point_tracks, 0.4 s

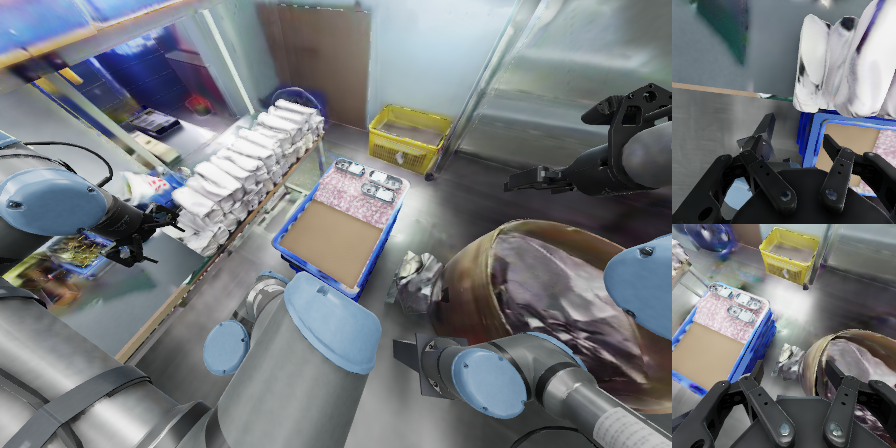R 416 -76 407, 10 3 99, 99 6 -10, 87. L -442 57 500, 7 50 87, 38 -82 44, 88. Camera 761, -7 -49 -87
0: (599.6, 172.2, 0.288)
1: (501.3, 187.8, 0.413)
2: (555.5, 189.9, 0.402)
10: (122.4, 223.0, 0.396)
11: (184.6, 228.8, 0.524)
12: (153.6, 263.9, 0.477)

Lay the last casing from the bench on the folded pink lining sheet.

0: (599.5, 172.3, 0.288)
1: (501.2, 187.8, 0.413)
2: (555.7, 189.9, 0.402)
10: (71.6, 247.7, 0.414)
11: (143.1, 247.5, 0.542)
12: (109.8, 283.4, 0.494)
